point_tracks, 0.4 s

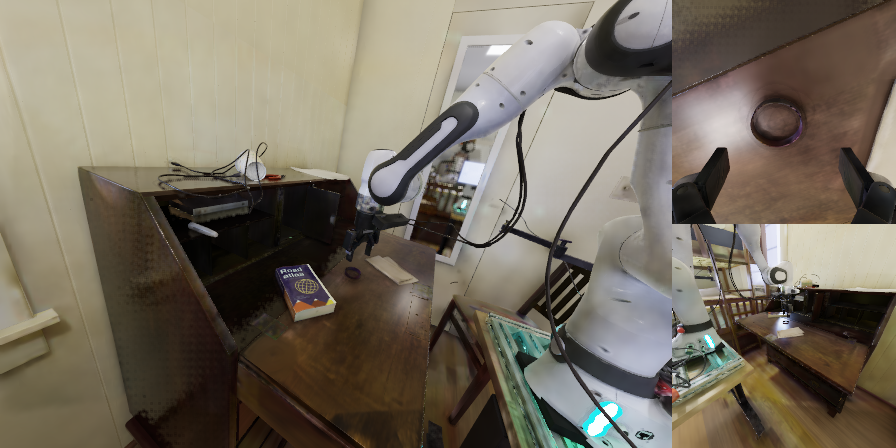R 75 114 712, -17 93 32, 74 -9 67, 88. Camera 385, 17 -93 -32
0: (365.8, 224.7, 0.673)
1: (346.8, 261.4, 0.675)
2: (368.4, 254.9, 0.748)

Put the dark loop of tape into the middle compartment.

0: (361.3, 229.9, 0.676)
1: (342.5, 266.4, 0.678)
2: (364.3, 259.4, 0.751)
